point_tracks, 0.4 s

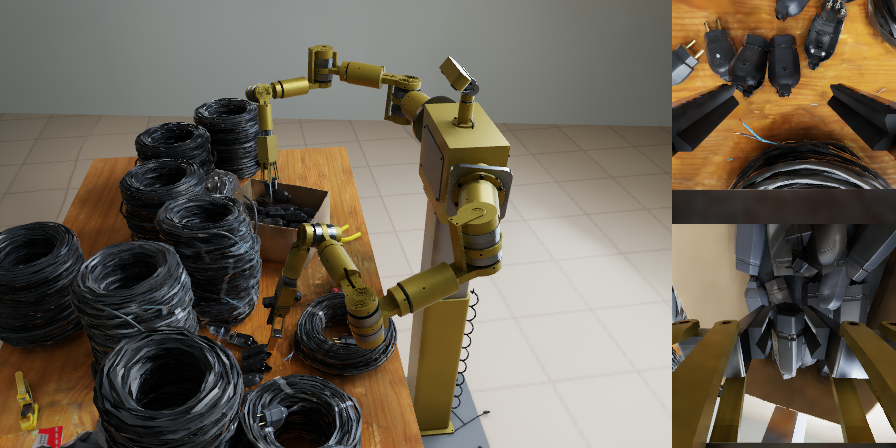R -236 -99 2169, 6 97 22, 31 -22 92, 29. L -194 330 1723, -30 80 51, -9 -56 83, 89. Camera 1326, 0 -83 -56
0: (269.0, 164.6, 2.143)
1: (268.9, 198.4, 2.147)
2: (274.4, 196.0, 2.192)
10: (280.0, 307.2, 1.662)
11: (269.6, 324.3, 1.768)
12: (269.5, 351.1, 1.678)

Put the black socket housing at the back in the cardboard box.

0: (268.5, 166.3, 2.148)
1: (270.0, 199.3, 2.165)
2: (272.3, 198.2, 2.184)
10: (279.7, 309.7, 1.672)
11: (269.0, 330.8, 1.763)
12: (269.4, 348.8, 1.703)
